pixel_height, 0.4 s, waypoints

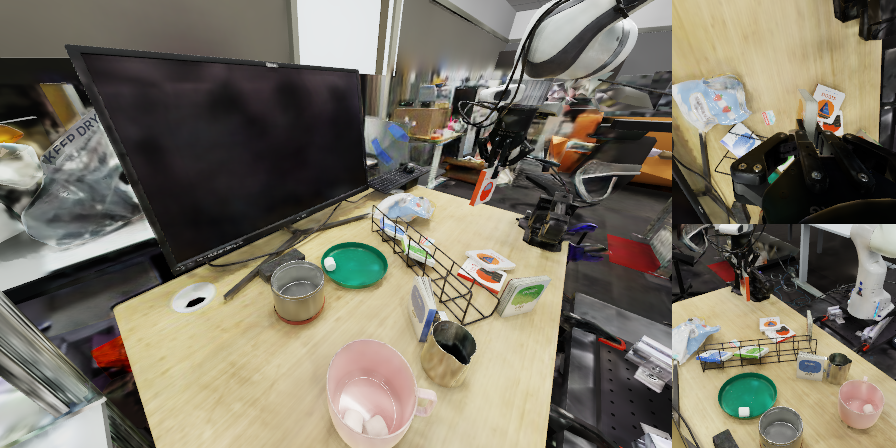R 430 202 622, -2 100 2, 55 3 -84, 14. Camera 444, 1 51 86, 100 -1 0

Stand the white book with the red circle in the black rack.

R474184244498562498486
